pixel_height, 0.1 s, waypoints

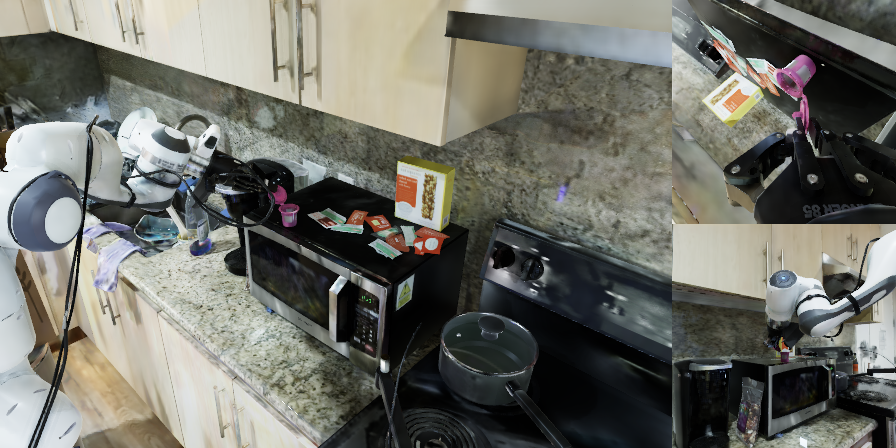R -163 552 1187, 86 49 17, -49 65 58, 13. Camera 925, 0 48 88, 100 0 0

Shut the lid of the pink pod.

R271188373500500501497
